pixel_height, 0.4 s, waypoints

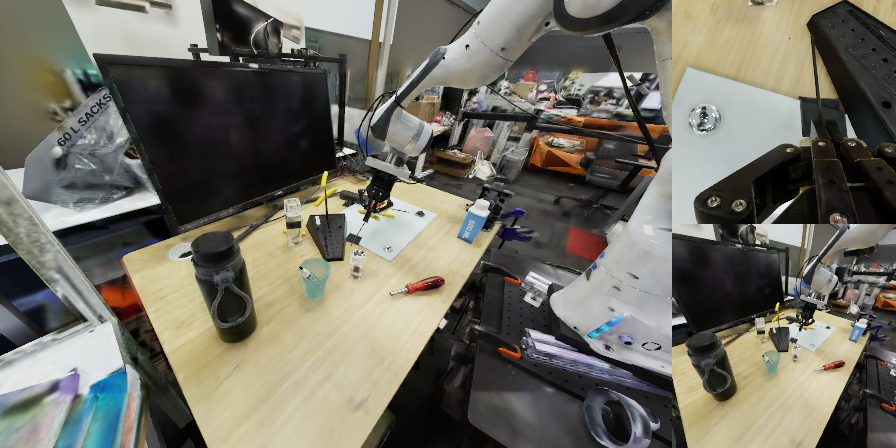R 125 409 655, -36 81 -47, -89 -15 44, 4. Camera 488, 3 55 83, 100 -5 0

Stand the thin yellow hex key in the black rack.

R364206139554475495496
